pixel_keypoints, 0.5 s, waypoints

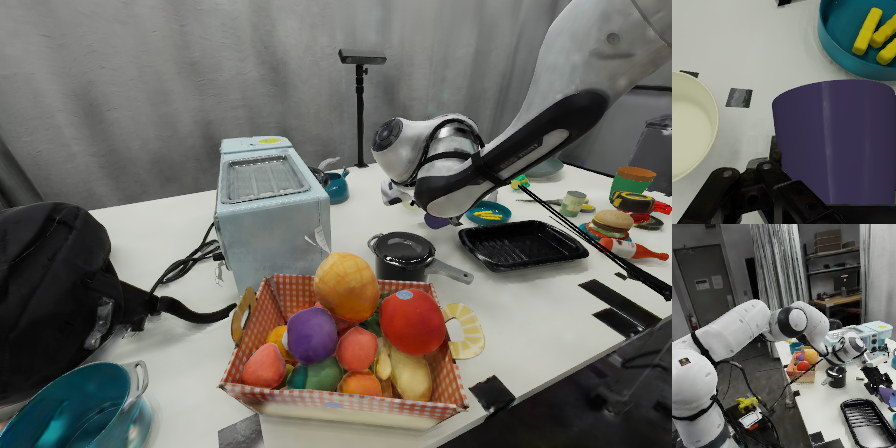R 286 -22 731, 58 40 71, 59 39 -70, 68. Camera 403, -3 -85 -53

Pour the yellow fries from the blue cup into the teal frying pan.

R590457503597483485613493524
